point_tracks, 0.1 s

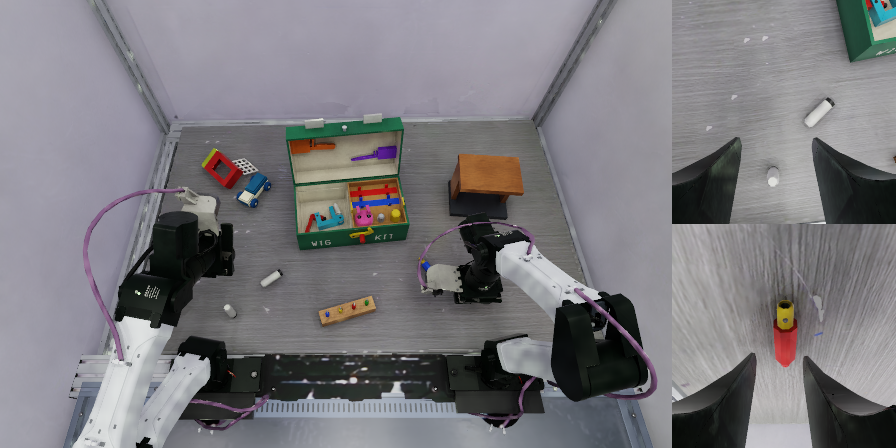R 345 165 952, 4 50 87, -1 -87 50, 35. L -240 57 832, 8 -34 94, 100 7 -7, 52. Camera 955, -2 -50 -87
0: (499.4, 274.4, 0.848)
1: (485.6, 305.7, 0.938)
2: (481.1, 283.4, 0.965)
10: (194.8, 279.2, 0.720)
11: (236.0, 253.1, 0.830)
12: (201.7, 250.6, 0.834)

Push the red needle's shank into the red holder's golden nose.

0: (495.8, 276.2, 0.863)
1: (482.5, 306.4, 0.954)
2: (478.2, 284.2, 0.981)
10: (194.8, 279.2, 0.720)
11: (235.7, 253.1, 0.830)
12: (202.0, 250.6, 0.834)
